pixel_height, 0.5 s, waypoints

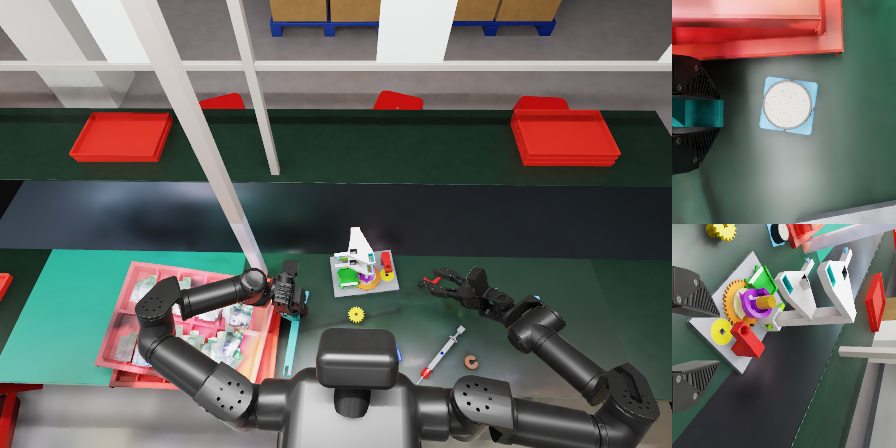R 291 1136 501, -63 53 57, 67 0 75, 43. L -164 1261 428, 0 100 0, 99 0 -10, 26. Camera 1319, -2 85 53, 100 2 0

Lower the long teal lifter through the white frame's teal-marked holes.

R432278183500500500501 L297310084507507493474
